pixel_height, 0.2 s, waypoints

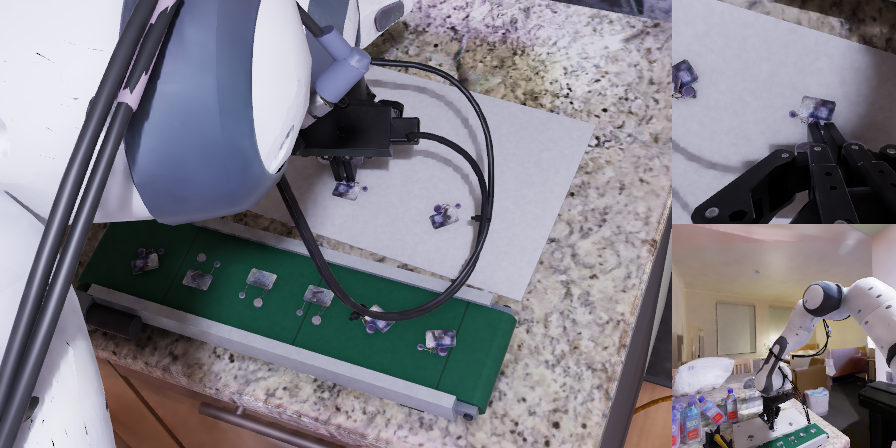R -131 848 593, 0 100 -3, -99 0 15, 8. Camera 863, -14 84 52, 99 16 0

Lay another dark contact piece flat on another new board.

R348161028503503500493
